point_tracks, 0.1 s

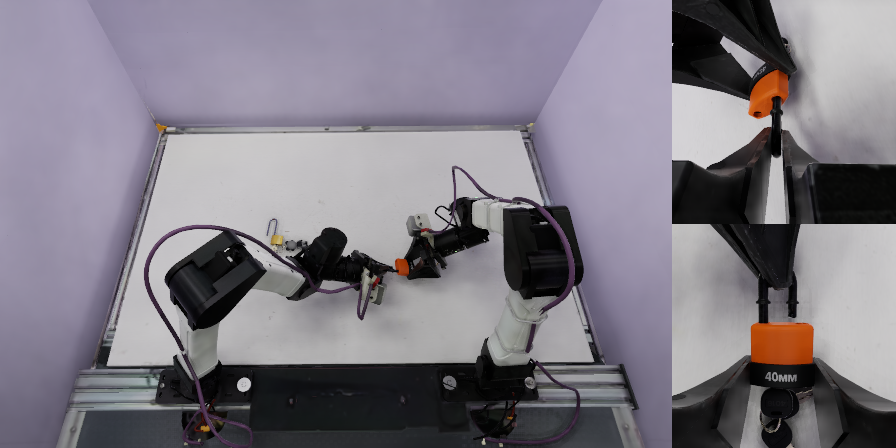R 178 104 999, -85 39 35, -10 -78 62, 46. L 114 109 976, 93 14 34, -20 97 16, 7. Camera 953, -2 -51 -86
0: (455.9, 248.6, 0.957)
1: (411.9, 278.4, 0.979)
2: (406.3, 255.5, 1.020)
10: (337.2, 264.4, 0.935)
11: (382.7, 274.9, 0.978)
12: (385.1, 264.3, 0.974)

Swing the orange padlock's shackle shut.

0: (455.2, 247.9, 0.958)
1: (409.1, 269.6, 0.992)
2: (407.2, 262.2, 1.005)
10: (335.4, 265.2, 0.930)
11: (380.6, 273.3, 0.978)
12: (384.0, 267.8, 0.965)
